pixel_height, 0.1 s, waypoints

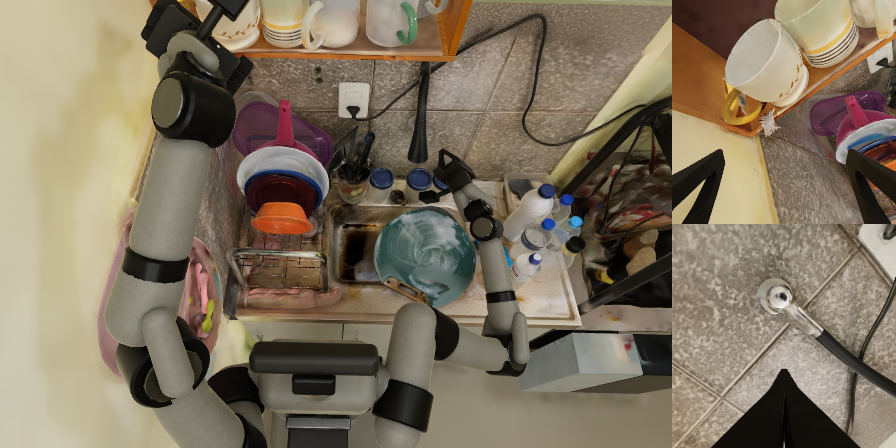R 291 849 687, -24 10 97, -69 -72 -10, 0. L -185 393 518, -3 50 86, 77 57 -30, 89. Camera 1190, 0 88 48, 100 -1 0

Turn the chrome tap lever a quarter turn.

R442150340500500501500 L208037810502500502500
